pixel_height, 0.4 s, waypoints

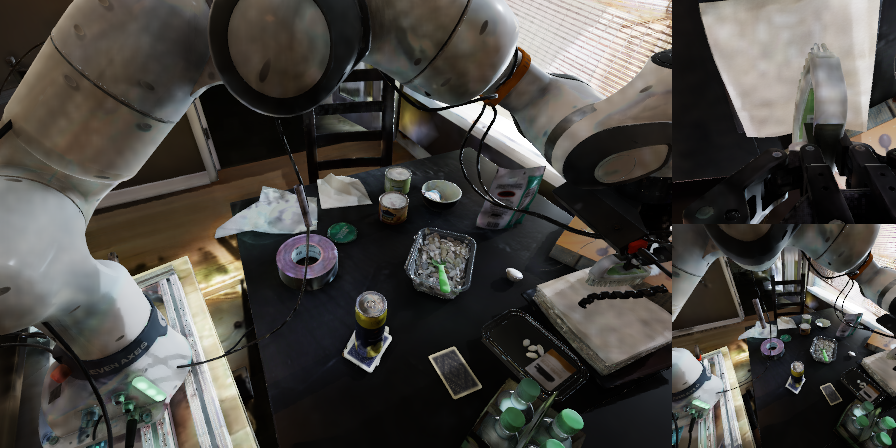R 485 430 385, 33 94 3, -16 2 99, 16. Camera 647, -2 66 75, 100 3 0

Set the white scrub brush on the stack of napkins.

R632280171503503499484
